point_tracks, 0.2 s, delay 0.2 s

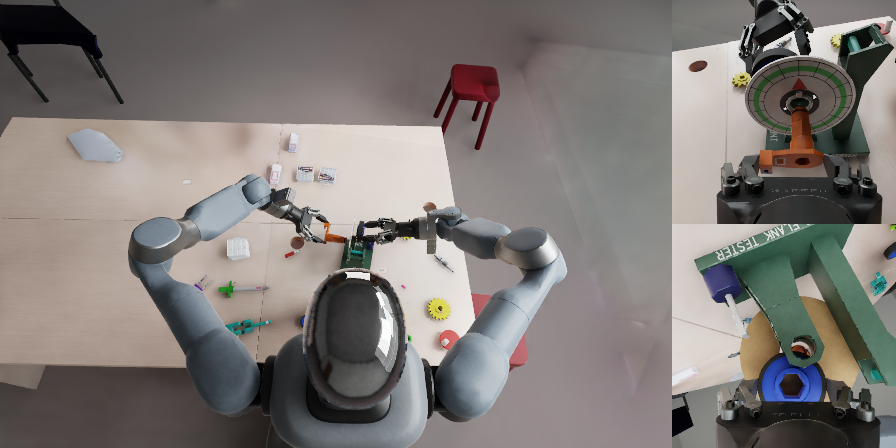R 80 26 1277, -97 6 23, -16 54 -82, 72. L -32 31 1300, 70 43 57, -19 88 -43, 68. Camera 1247, 1 -52 -85
0: (397.0, 229.9, 1.249)
1: (361.8, 224.4, 1.314)
2: (358.6, 240.0, 1.239)
10: (299.3, 217.5, 1.232)
11: (323.7, 245.1, 1.281)
12: (329.0, 221.8, 1.319)

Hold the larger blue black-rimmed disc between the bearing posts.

0: (396.6, 232.0, 1.250)
1: (360.8, 229.9, 1.299)
2: (359.1, 238.5, 1.258)
10: (299.4, 217.4, 1.232)
11: (325.0, 239.5, 1.290)
12: (327.8, 227.1, 1.310)
